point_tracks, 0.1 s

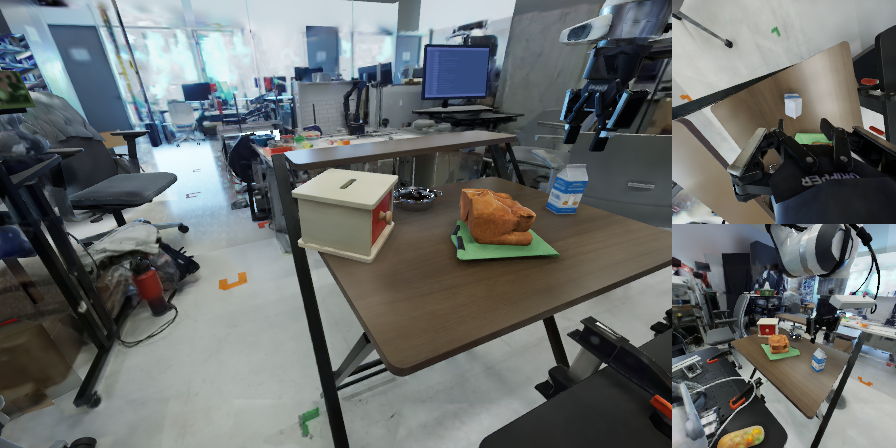R 487 -157 535, 2 89 46, -5 46 -89, 68. Camera 268, -4 -89 -45
0: (609.5, 75.2, 0.480)
1: (566.8, 140.4, 0.574)
2: (600.9, 149.3, 0.496)

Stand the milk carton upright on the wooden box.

0: (605.6, 81.1, 0.493)
1: (565.4, 144.1, 0.587)
2: (599.4, 152.9, 0.508)
